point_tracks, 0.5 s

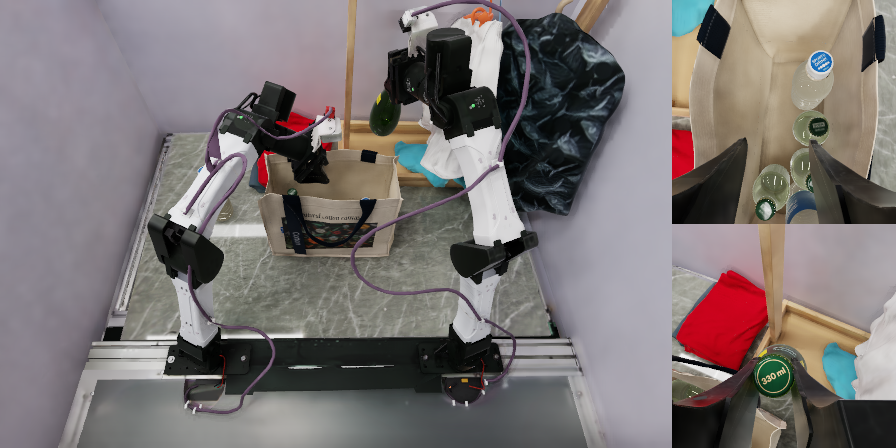R 122 -298 778, -37 -60 71, 92 -36 17, 27. L -24 -127 860, 81 22 54, 9 87 -48, 51. Camera 961, 1 -51 -86
0: (425.7, 101.9, 0.693)
1: (384.6, 84.1, 0.774)
2: (404.8, 77.5, 0.782)
10: (279.2, 152.0, 0.795)
11: (326.9, 181.5, 0.843)
12: (324.7, 156.8, 0.877)

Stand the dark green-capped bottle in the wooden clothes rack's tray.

0: (394.2, 116.2, 0.846)
1: (377.9, 102.1, 0.945)
2: (385.7, 101.3, 0.946)
10: (311.8, 163.1, 0.844)
11: (349.1, 203.2, 0.864)
12: (358.0, 180.1, 0.899)
